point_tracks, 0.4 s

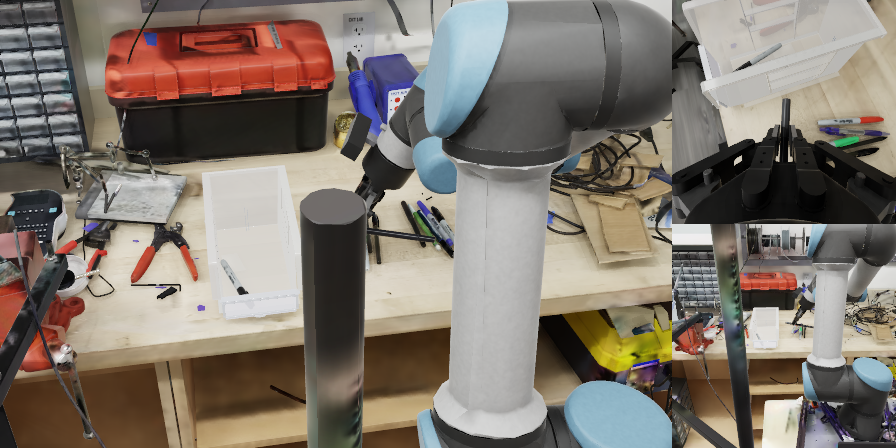R 22 -6 1348, -46 66 59, 19 -58 79, 11. Camera 899, 0 -81 -58
0: (386.2, 167.9, 1.276)
1: (347.6, 225.7, 1.335)
2: (351.1, 214.5, 1.360)

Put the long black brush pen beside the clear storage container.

0: (388.2, 211.9, 1.324)
1: (351.5, 264.3, 1.386)
2: (353.5, 256.9, 1.402)
